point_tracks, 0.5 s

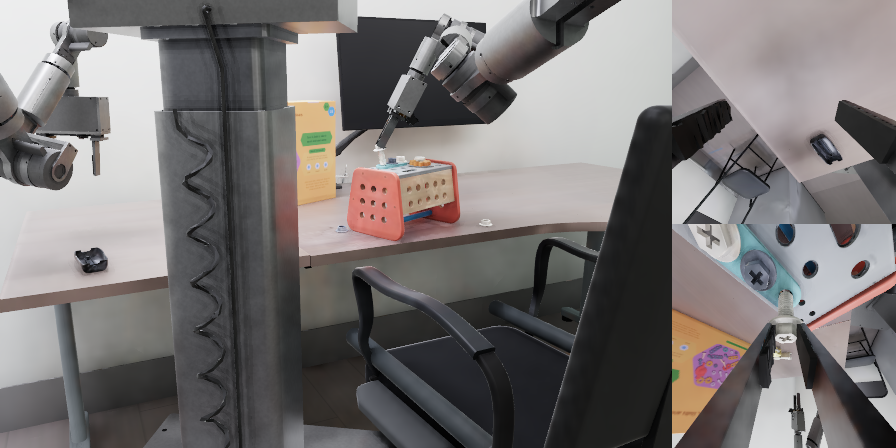R 113 -201 1421, -44 87 23, 0 26 -97, 18. L -605 -127 1351, -2 97 23, 99 4 -12, 96. Camera 369, -1 -97 -24
0: (405.3, 96.6, 1.393)
1: (381.5, 140.7, 1.439)
2: (382.7, 142.7, 1.402)
10: (71.0, 116.7, 1.324)
11: (99.1, 170.0, 1.344)
12: (52.2, 168.4, 1.358)

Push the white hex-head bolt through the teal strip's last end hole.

0: (405.2, 98.5, 1.394)
1: (381.8, 143.0, 1.431)
2: (382.4, 144.0, 1.412)
